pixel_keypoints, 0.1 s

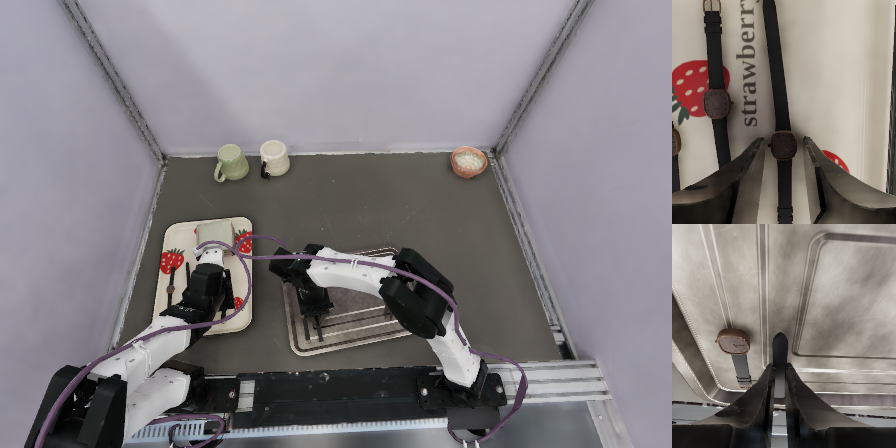R -50 242 911, -1 54 84, 97 -20 13, 9. L -299 182 937, -10 -20 97, 99 -10 8, 31. Camera 918, 1 -53 -85

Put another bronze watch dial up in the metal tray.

R479616498477641499484639498 L377633502398601502376605501
